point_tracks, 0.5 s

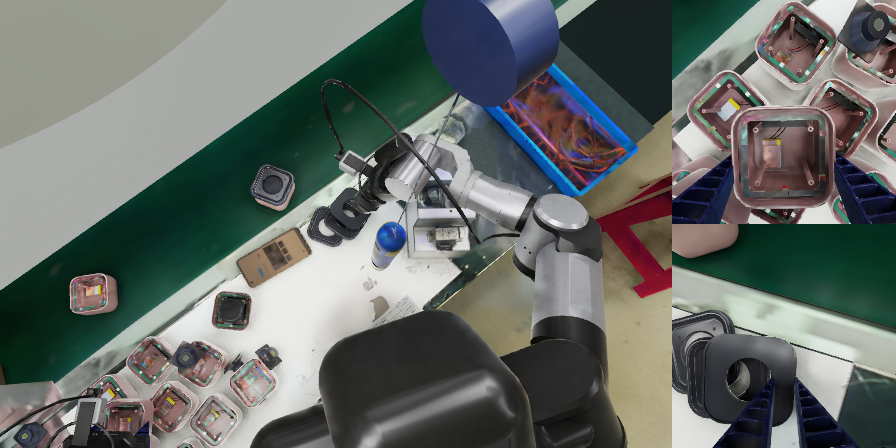R 60 -64 1145, -38 12 92, 54 -78 32, 21. L -416 396 940, 0 -12 99, 100 1 0, 83. Camera 1112, 0 -27 -96
0: (384.7, 187.7, 1.035)
1: (356.6, 203.8, 1.138)
2: (365.6, 190.8, 1.152)
10: (94.3, 462.1, 0.821)
11: (151.3, 424.9, 0.940)
12: (99.2, 424.1, 0.940)

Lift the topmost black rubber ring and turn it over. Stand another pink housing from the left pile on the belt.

0: (380.1, 183.7, 0.988)
1: (350.0, 200.6, 1.089)
2: (355.2, 195.3, 1.098)
10: (84.4, 445.3, 0.796)
11: (133.9, 408.4, 0.914)
12: (101.7, 407.9, 0.915)
